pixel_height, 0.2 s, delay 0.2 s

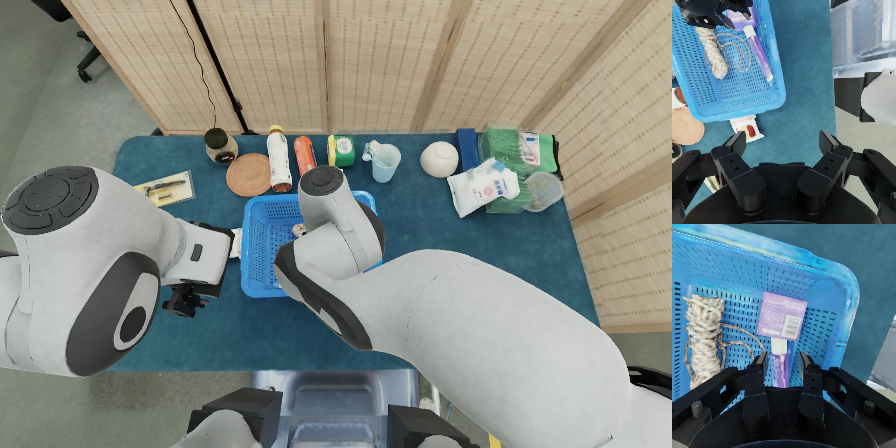R -16 749 191, 4 99 -14, 24 -15 -96, 38. L -233 549 113, -1 100 1, -14 1 -99, 85. Camera 858, -1 93 36, 100 1 0

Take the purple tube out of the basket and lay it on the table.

R333261095500499500501
